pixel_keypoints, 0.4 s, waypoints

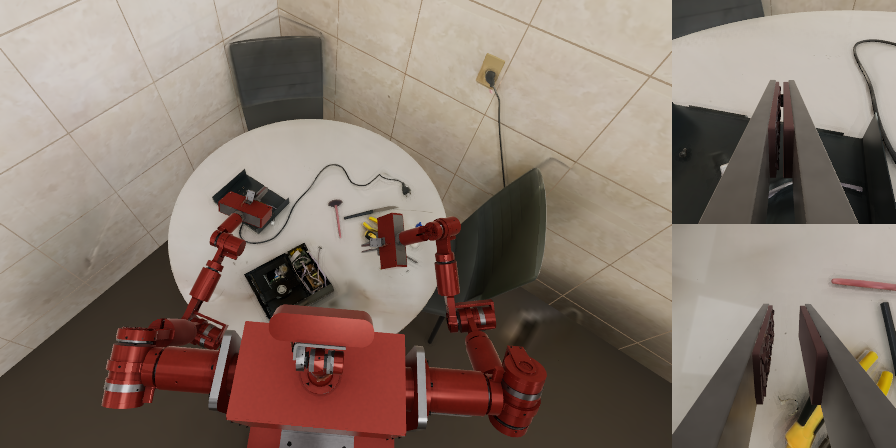R 100 81 1276, -54 21 82, -5 -98 21, 14. L -262 -123 1397, 34 -56 76, 92 35 -16, 1. Camera 1225, 3 -51 -86

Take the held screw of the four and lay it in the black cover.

R553527500530542501529531499 L394484518408457520405457519
